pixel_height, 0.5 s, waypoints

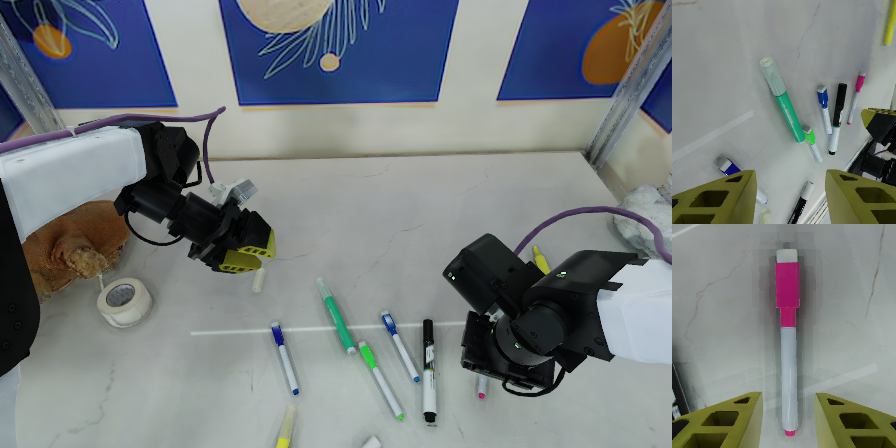R 208 521 230, 8 97 24, 94 0 -33, 26. L -109 453 359, 74 67 -6, 67 -74 -4, 34. Camera 560, 0 73 68, 100 0 0

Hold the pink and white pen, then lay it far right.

R484369013498498499499 L263258107500500500501
